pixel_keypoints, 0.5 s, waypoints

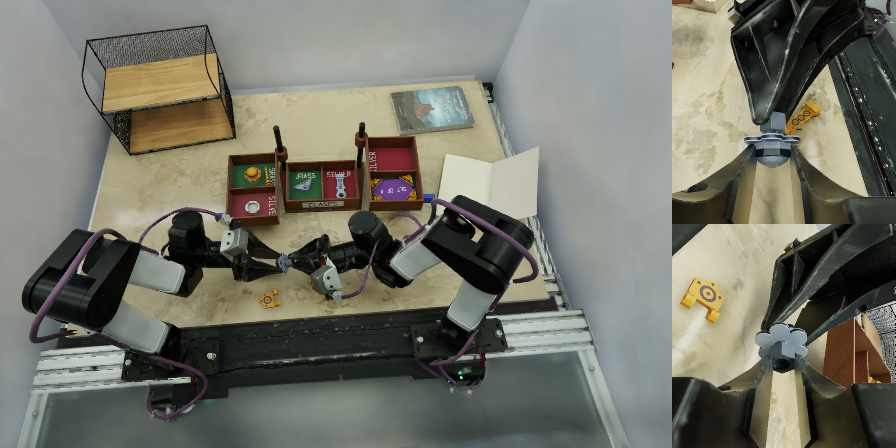R -91 83 875, -96 26 12, -28 -87 -40, 20. L -129 84 881, 99 3 11, 3 87 -49, 28. Camera 902, -1 -47 -88

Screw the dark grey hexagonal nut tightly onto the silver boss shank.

R510536499459562494456550503 L385555500441562506441549491
